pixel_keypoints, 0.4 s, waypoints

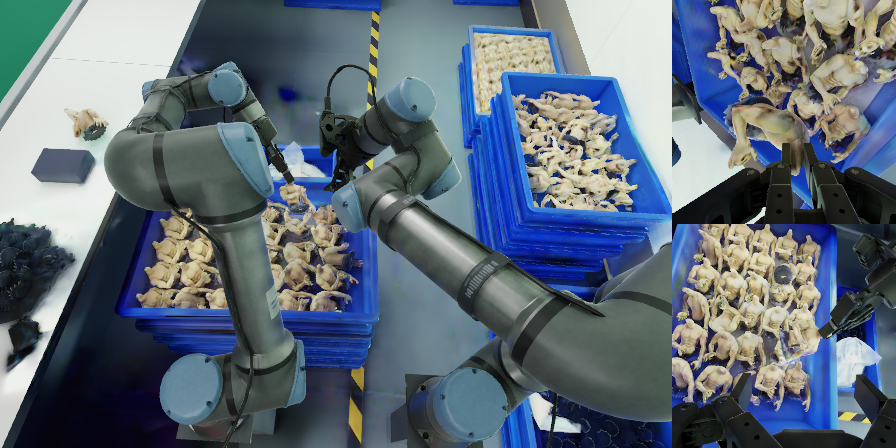R -21 -119 908, -48 27 83, -4 -96 29, 87. L -128 -127 1108, 49 81 33, -15 -30 94, 14. Camera 1600, 0 -50 -87

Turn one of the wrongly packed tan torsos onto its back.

R519387500492456499490387501 L419385500444432516448434531
